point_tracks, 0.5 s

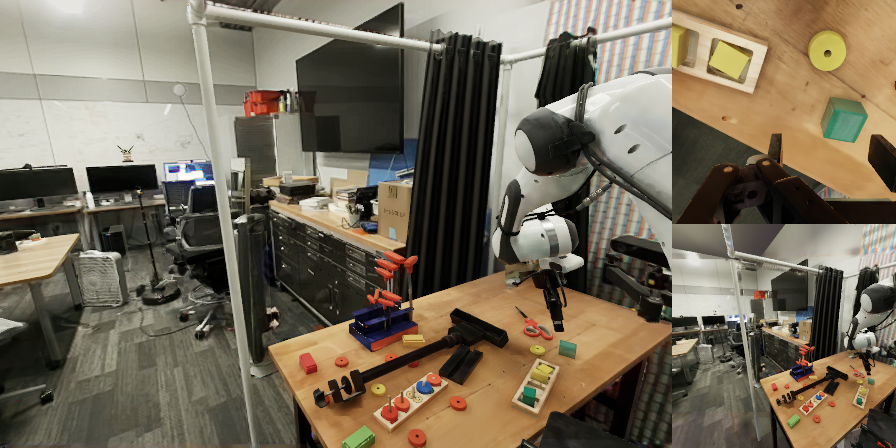R 614 277 911, 23 97 9, 45 -19 88, 62. Camera 606, -2 -97 -24
0: (549.1, 282.4, 0.900)
1: (558.8, 330.4, 0.875)
2: (554.6, 317.1, 0.946)

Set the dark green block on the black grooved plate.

0: (556.2, 292.9, 0.932)
1: (563.9, 339.5, 0.907)
2: (565.6, 326.5, 0.971)
